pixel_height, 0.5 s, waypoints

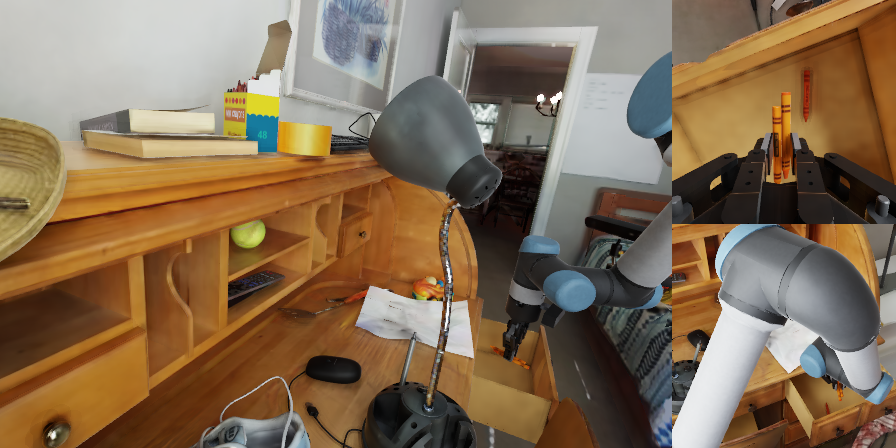R 491 503 804, 2 100 7, -70 7 -71, 16. Camera 645, 2 26 97, 100 -10 0

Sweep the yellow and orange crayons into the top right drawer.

R504383046499500500484
